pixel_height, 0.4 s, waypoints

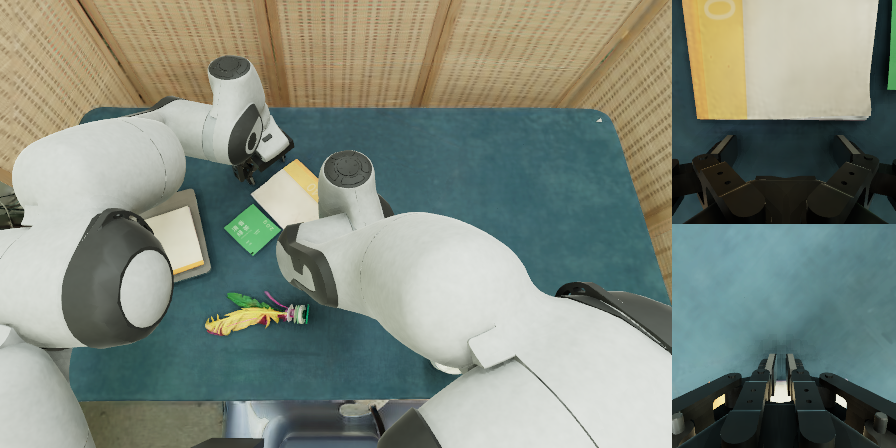R 14 819 291, -2 100 2, -74 0 -68, 10. L -162 840 479, 3 100 -3, -73 1 -68, 85. Camera 851, 1 93 37, 100 -1 0

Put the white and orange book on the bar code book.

R338239018500499500500 L269172004500500501501
